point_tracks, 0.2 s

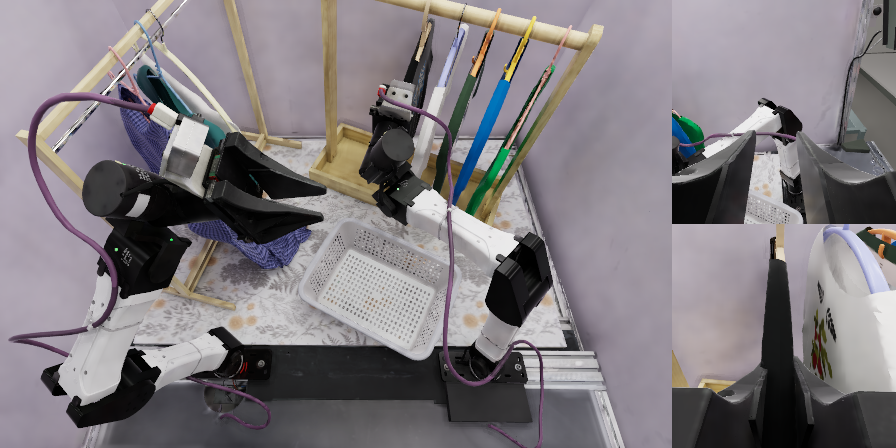R 139 -246 775, 35 -89 31, 93 29 -21, 16. L -28 -28 430, 94 -11 -31, -6 86 -51, 35. Camera 961, -1 -52 -85
0: (385.1, 153.7, 0.737)
1: (394.2, 104.3, 0.778)
2: (411.2, 108.1, 0.771)
10: (224.0, 212.9, 0.467)
11: (309.6, 220.2, 0.416)
12: (314.2, 181.2, 0.444)

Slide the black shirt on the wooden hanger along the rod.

0: (385.4, 150.7, 0.728)
1: (399.2, 101.5, 0.766)
2: (408.6, 103.8, 0.762)
10: (223.9, 212.8, 0.467)
11: (309.6, 219.9, 0.416)
12: (314.1, 181.3, 0.443)
